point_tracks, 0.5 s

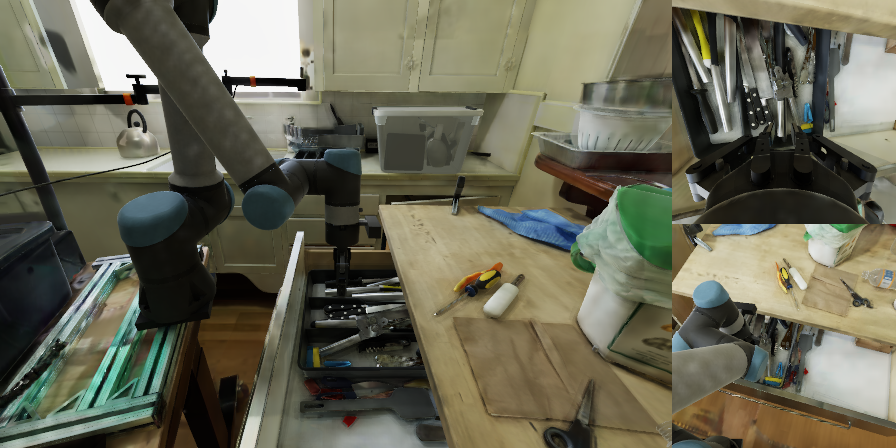R 13 142 641, -1 96 27, -1 27 -96, 28. Camera 383, 1 -89 -46
0: (342.3, 236.2, 0.608)
1: (341.5, 280.7, 0.664)
2: (341.7, 290.8, 0.618)

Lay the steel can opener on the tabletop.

0: (341.0, 242.5, 0.616)
1: (340.0, 286.0, 0.671)
2: (340.2, 296.3, 0.625)
